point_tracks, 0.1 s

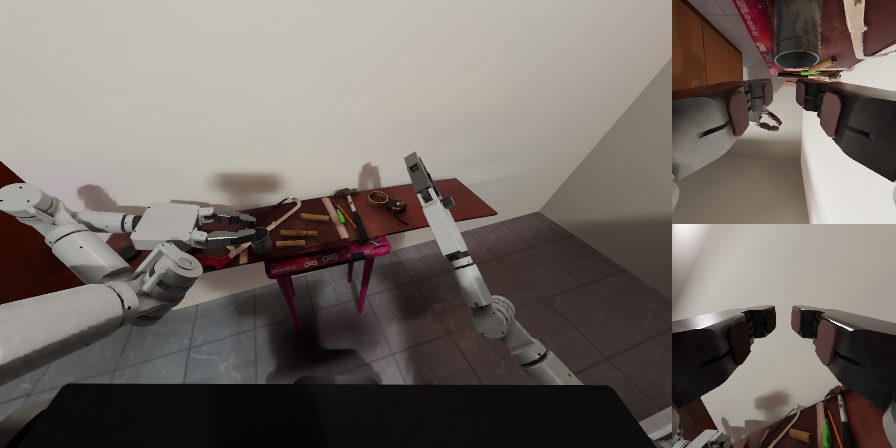R 219 -184 620, -29 -91 29, 55 9 83, 34. L -267 15 699, 93 6 36, -22 -69 69, 46. Base. Camera 633, 0 -71 -70
0: (430.5, 196.3, 0.586)
1: (410.6, 156.0, 0.597)
2: (415.6, 162.3, 0.642)
10: (209.9, 226.7, 0.656)
11: (253.0, 221.6, 0.721)
12: (252.1, 236.3, 0.676)
base: (0.000, 0.000, 0.000)

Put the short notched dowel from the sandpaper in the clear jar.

0: (430.4, 196.4, 0.586)
1: (410.7, 156.1, 0.598)
2: (415.5, 162.2, 0.642)
10: (219.3, 223.2, 0.659)
11: (261.6, 222.2, 0.725)
12: (259.9, 236.2, 0.678)
base: (0.000, 0.000, 0.003)
